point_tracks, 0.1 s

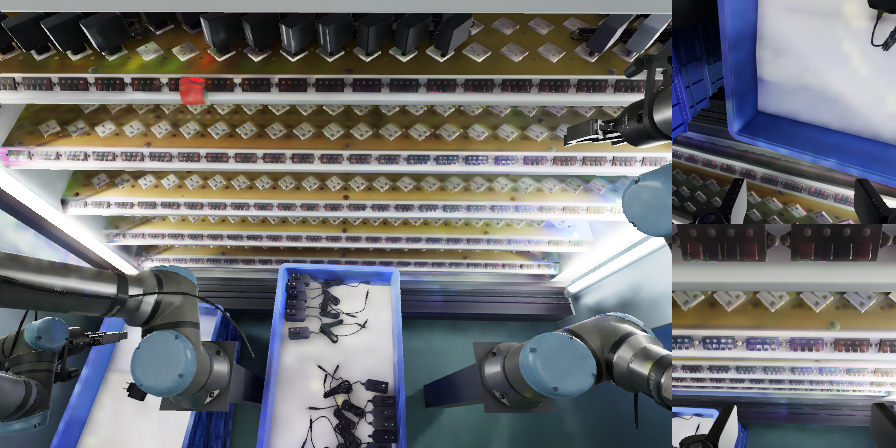R 486 -160 688, -1 -1 100, 100 -1 1, 88. L -654 333 1066, 34 16 93, -94 13 32, 72. Camera 956, -1 -48 -88
0: (643.2, 123.8, 0.568)
1: (561.2, 141.1, 0.688)
2: (616.7, 140.6, 0.689)
10: (75.2, 341.6, 0.955)
11: (104.6, 336.4, 1.080)
12: (127.7, 335.3, 1.051)

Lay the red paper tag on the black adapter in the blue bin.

10: (78.3, 325.4, 0.939)
11: (106.0, 320.8, 1.066)
12: (130.0, 325.1, 1.037)
